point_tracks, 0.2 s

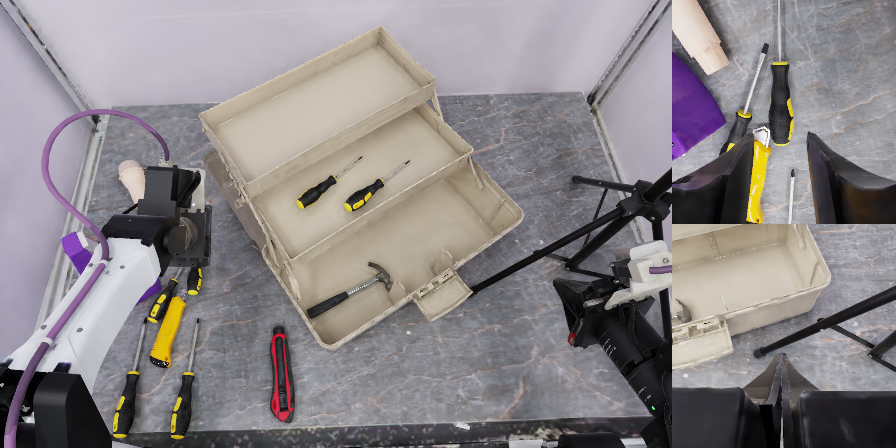R 303 79 623, -25 -67 69, 96 -25 11, 0. L -255 51 814, -13 0 99, 99 3 13, 35. Camera 842, -1 -45 -89
0: (623.7, 362.3, 0.540)
1: (555.9, 285.1, 0.622)
2: (569.6, 281.2, 0.625)
10: (174.7, 258.8, 0.695)
11: (205.9, 253.7, 0.818)
12: (173.3, 253.1, 0.811)

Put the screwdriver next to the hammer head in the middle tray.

0: (623.6, 362.3, 0.540)
1: (555.9, 285.1, 0.622)
2: (569.5, 281.2, 0.625)
10: (175.6, 260.9, 0.704)
11: (206.6, 255.2, 0.827)
12: (174.3, 254.6, 0.820)
